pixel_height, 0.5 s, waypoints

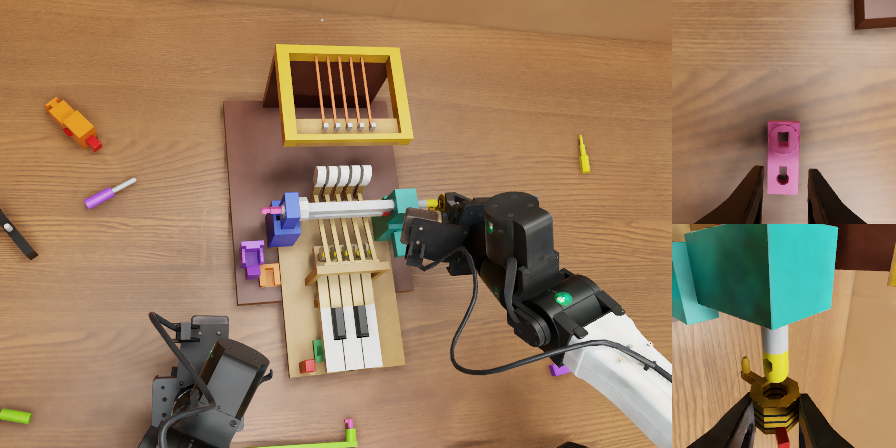R 329 716 251, -9 70 71, -6 -71 70, 24. L 8 800 25, -2 93 37, 100 1 4, 23. Camera 860, 22 93 28, 97 -23 0

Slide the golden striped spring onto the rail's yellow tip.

R446208144501500500476 L200378060500500500499
